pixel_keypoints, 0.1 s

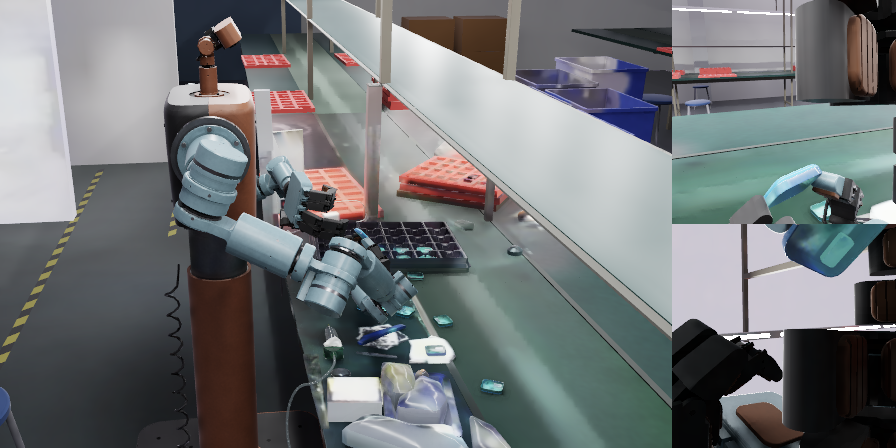R 59 34 1875, 0 -99 -13, 58 11 -81, 33, tips -68 -75 105, -80 -124 116, -52 -124 110, -14 -82 62, 5 -92 54. L 1 3 1853, 91 22 35, 34 9 -94, 59, tips -75 72 109, -83 142 115, -60 153 113, -12 83 61, 8 92 54. Camera 853, 0 -94 -34

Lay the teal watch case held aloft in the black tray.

R524592500519519498530523502t499500500m500500500r500500500l500500500 L454490500507505497495499501t501500500i500499500m500499500r500500500l500500499
